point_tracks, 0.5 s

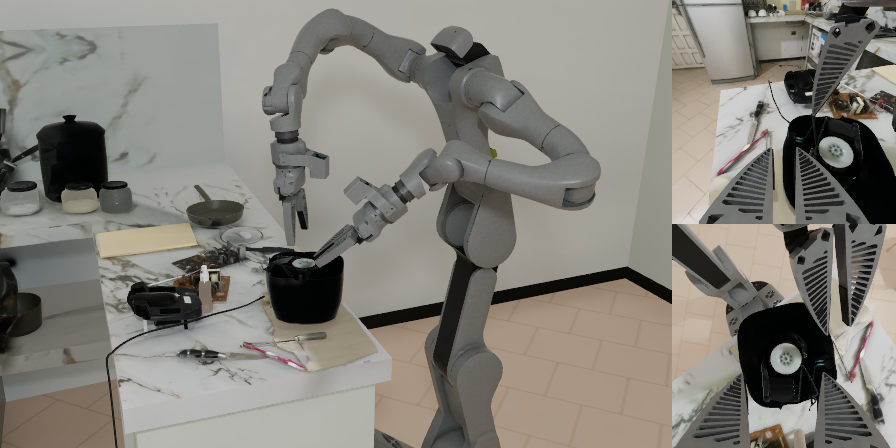R -96 22 1854, 8 93 36, -27 37 -89, 96. L -36 81 1775, -76 62 18, -7 -34 94, 27. Camera 887, 0 -94 -34
0: (293.0, 187.2, 1.810)
1: (304.7, 224.2, 1.905)
2: (290.3, 241.8, 1.803)
10: (359.5, 226.8, 1.754)
11: (320.5, 254.3, 1.797)
12: (321.4, 261.9, 1.754)

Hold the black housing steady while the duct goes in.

done
